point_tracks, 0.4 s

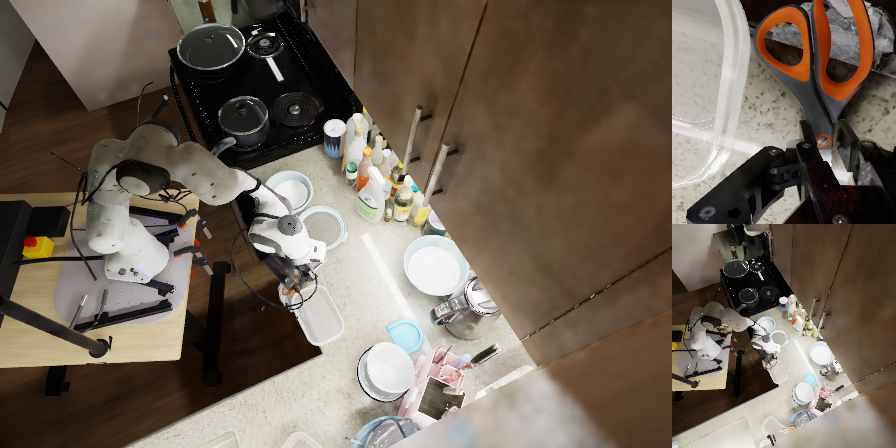R -108 181 1510, 6 53 85, -66 -61 43, 23. Camera 1432, 0 -47 -88
0: (300.8, 259.9, 1.408)
1: (309.2, 279.8, 1.500)
2: (301.4, 271.6, 1.519)

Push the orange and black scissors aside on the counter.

0: (318.8, 248.6, 1.422)
1: (323.8, 266.8, 1.519)
2: (320.2, 263.1, 1.528)
